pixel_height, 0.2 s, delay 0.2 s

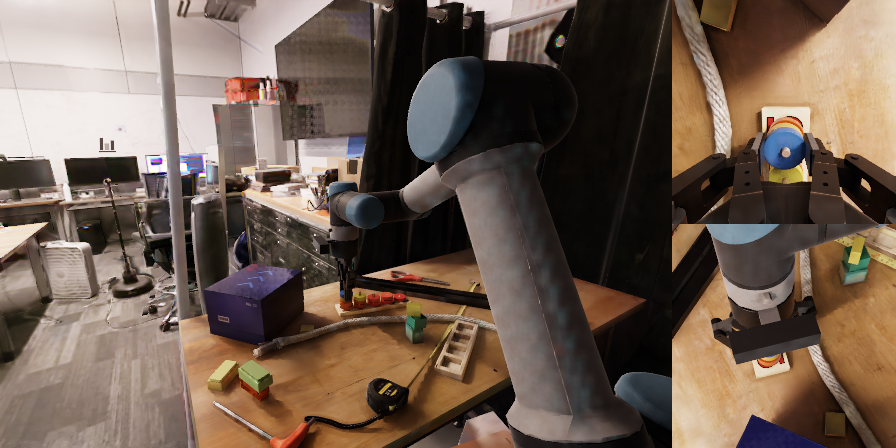R 16 398 845, 1 100 -1, -26 2 97, 33. Camera 460, -1 23 97, 100 3 0

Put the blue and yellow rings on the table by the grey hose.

R346276106501500500489
